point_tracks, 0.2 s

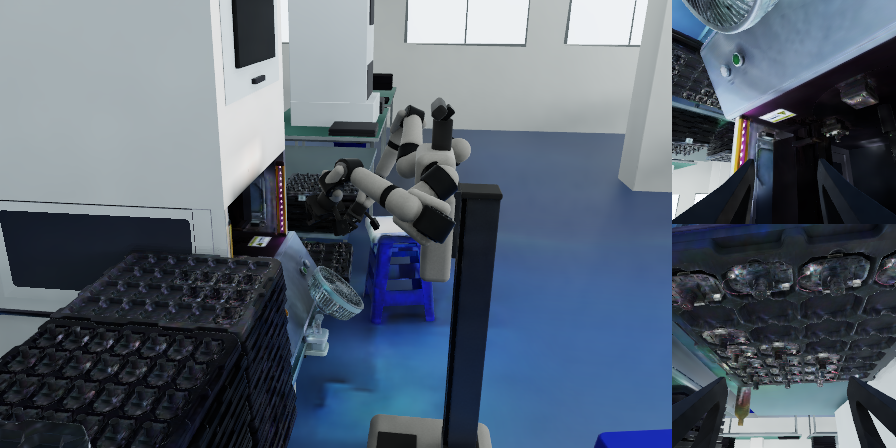R 37 23 2403, -51 77 38, -18 33 -93, 77. L -61 -12 1743, -39 55 74, -80 20 -56, 39. Camera 782, 0 -94 -34
0: (360.6, 206.4, 2.358)
1: (346.9, 225.6, 2.448)
2: (343.1, 233.7, 2.358)
10: (330.7, 196.3, 1.654)
11: (306.8, 222.0, 1.726)
12: (323.4, 218.1, 1.759)

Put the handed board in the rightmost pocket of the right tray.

0: (359.9, 204.5, 2.349)
1: (346.4, 223.9, 2.440)
2: (342.7, 232.2, 2.349)
10: (330.7, 196.3, 1.654)
11: (306.7, 222.0, 1.726)
12: (323.5, 218.1, 1.760)
